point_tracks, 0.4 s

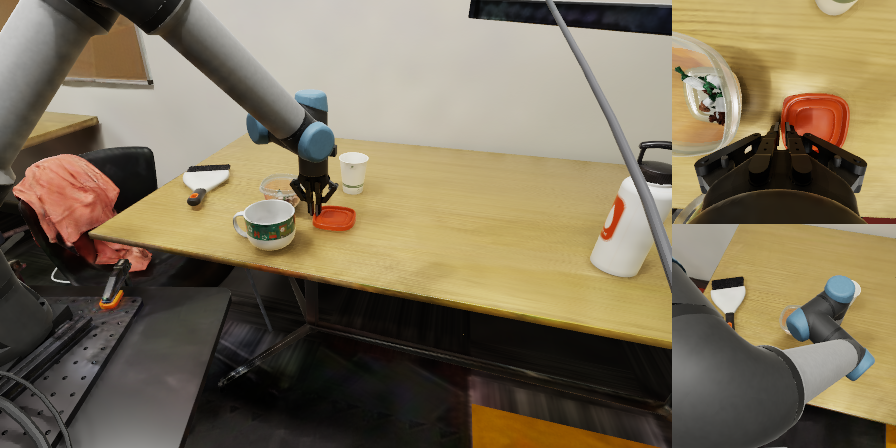R -57 -42 1009, 0 86 51, 98 11 -18, 8. Camera 518, 0 -86 -52
0: (313.5, 166.9, 0.947)
1: (309.7, 208.0, 1.011)
2: (319.9, 209.0, 1.006)

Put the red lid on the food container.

0: (312.0, 137.4, 0.904)
1: (310.0, 181.7, 0.971)
2: (317.3, 182.6, 0.966)
